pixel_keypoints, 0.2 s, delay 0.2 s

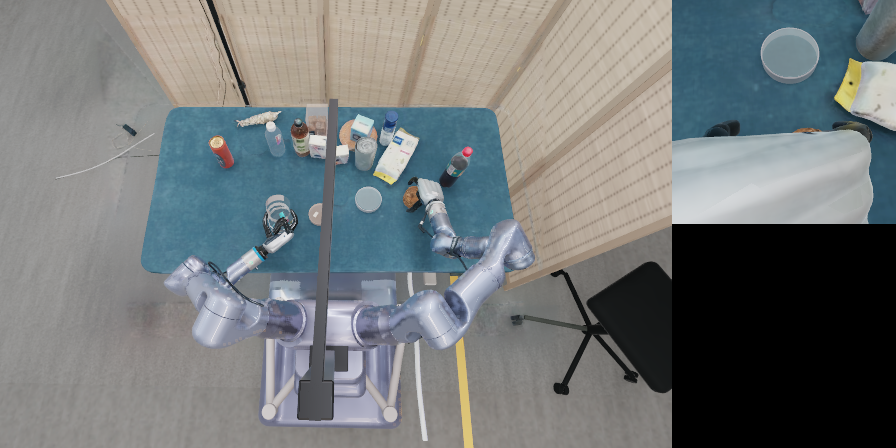R 266 -94 1216, -60 18 78, 11 -94 31, 94, tips -15 76 134, -22 157 138, -27 79 86, -39 82 70, -56 79 65. L -197 -37 1166, -19 -89 40, 97 -12 20, 77, tips 12 84 128, 27 149 139, 30 80 88, 41 82 68, 57 79 64. Camera 1213, 0 -31 -95

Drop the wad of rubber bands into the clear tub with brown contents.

R614452506584484507588439509t500501500i500499500 L450535511455484504433486500t500500500i500500500
